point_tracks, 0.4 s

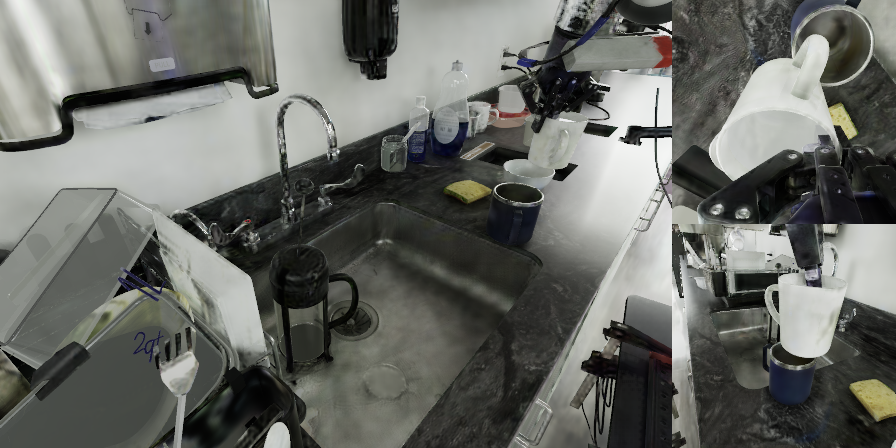R 372 -181 663, 3 67 74, -100 4 1, 7. Camera 441, -4 -84 -53
0: (569.7, 58.4, 0.574)
1: (547.8, 124.5, 0.663)
2: (533.1, 125.1, 0.663)

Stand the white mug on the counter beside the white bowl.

0: (567.9, 73.7, 0.627)
1: (551.7, 132.8, 0.714)
2: (540.8, 133.2, 0.717)
